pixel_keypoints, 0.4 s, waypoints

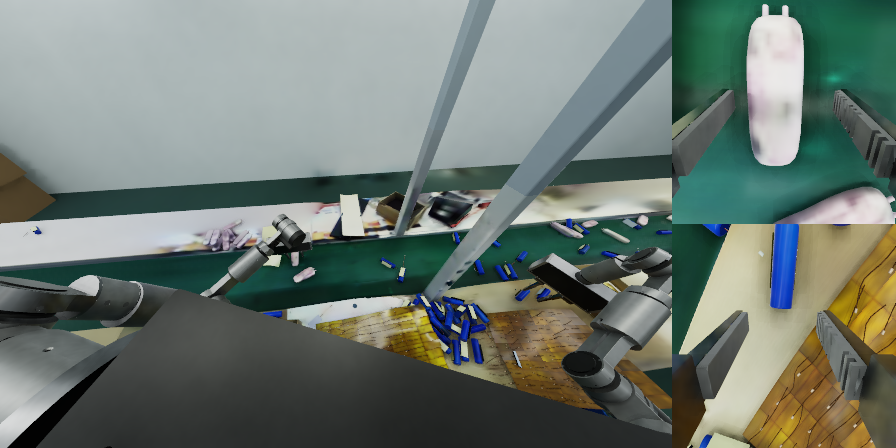R 685 243 651, 9 56 83, 59 64 -50, 39. L -182 143 847, -4 49 87, 99 -13 11, 58. Base. Head 14 46. Camera 716, 0 -70 -72

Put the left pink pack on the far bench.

R719612392673611416698633415 L456534517465548512456550517 B500500500 E500500
